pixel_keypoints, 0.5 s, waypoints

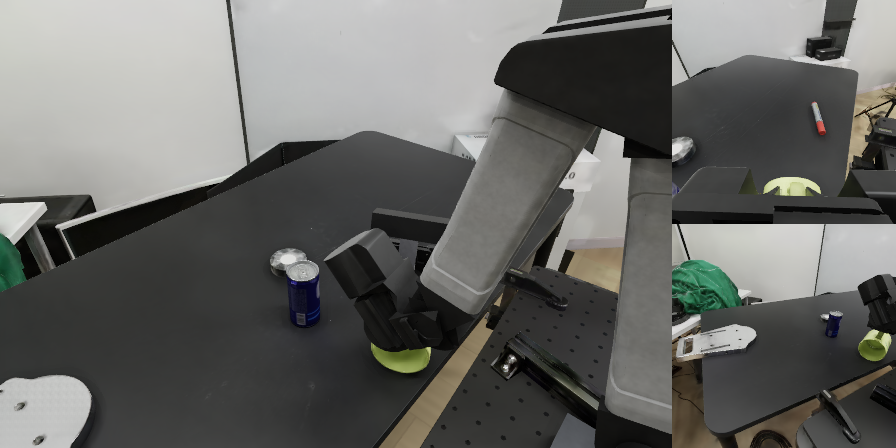R 109 98 623, 29 -25 92, 95 16 -26, 27. Camera 540, 0 -83 -55

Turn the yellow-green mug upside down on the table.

R562624484554592496589604495
